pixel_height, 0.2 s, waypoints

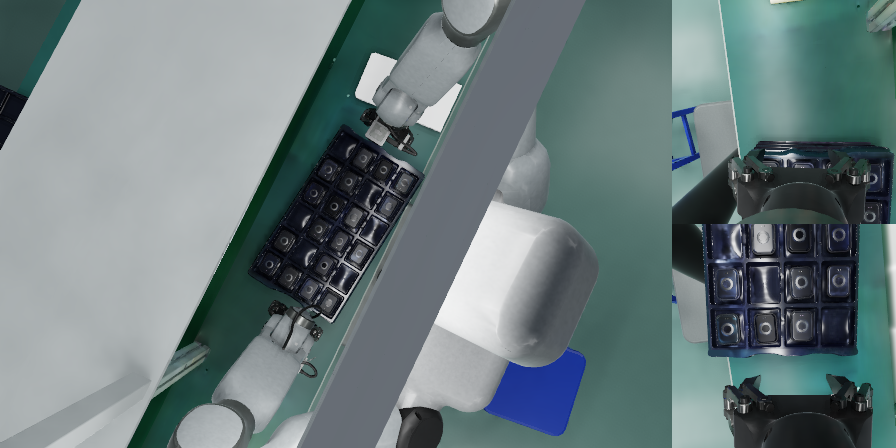R 119 1329 315, 1 100 1, -85 0 53, 88. L -93 1330 -129, 0 100 1, -85 -1 53, 89. Camera 1480, 0 100 7, 100 0 0

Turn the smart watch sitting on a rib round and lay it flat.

R385133151500500500501 L298318150500500500501
